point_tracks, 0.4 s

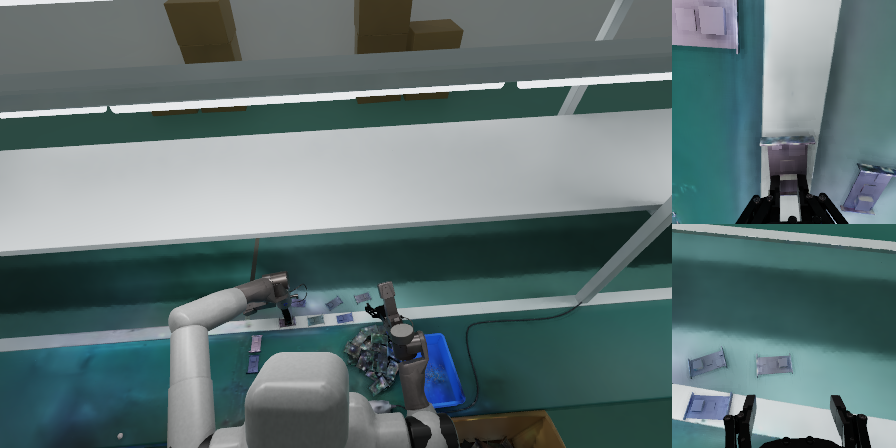R 156 291 1191, -17 -19 97, 97 -19 13, 70. L -175 375 1270, 8 67 73, -16 -72 68, 15. Camera 1201, -3 -68 -73
0: (389.5, 319.2, 1.075)
1: (366.8, 306.5, 1.185)
2: (390.5, 301.0, 1.197)
10: (284.9, 305.3, 1.182)
11: (290.7, 316.4, 1.282)
12: (291.3, 324.7, 1.258)

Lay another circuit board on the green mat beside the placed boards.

10: (283.7, 300.7, 1.158)
11: (289.8, 314.2, 1.253)
12: (290.1, 319.0, 1.239)
